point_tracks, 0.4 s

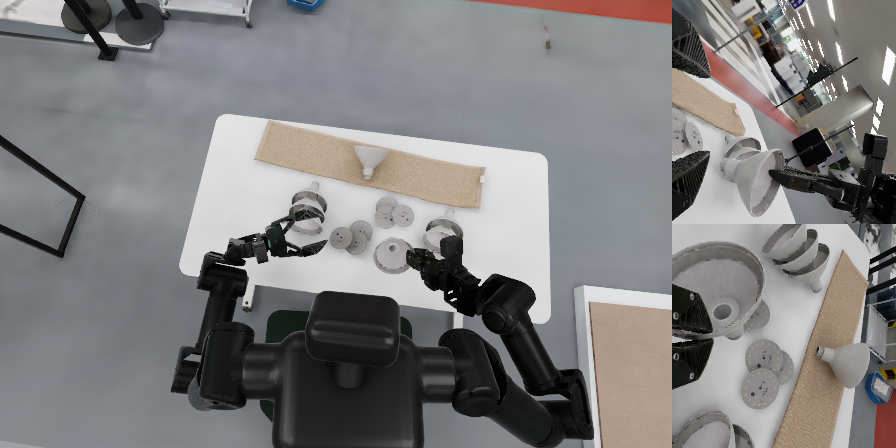R 216 82 1226, -39 -35 85, 91 -27 31, 5. L -30 12 1193, 96 -22 18, 19 96 21, 68. Camera 1354, 1 -31 -95
0: (435.7, 271.1, 1.125)
1: (407.3, 253.7, 1.222)
2: (414.8, 251.2, 1.230)
10: (283.2, 238.0, 1.172)
11: (328.2, 243.0, 1.202)
12: (322.2, 213.0, 1.184)

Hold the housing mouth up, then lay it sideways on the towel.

0: (429.6, 239.0, 1.118)
1: (391.1, 234.2, 1.197)
2: (395.5, 231.5, 1.209)
10: (283.2, 238.0, 1.172)
11: (328.2, 242.8, 1.202)
12: (322.3, 213.3, 1.184)
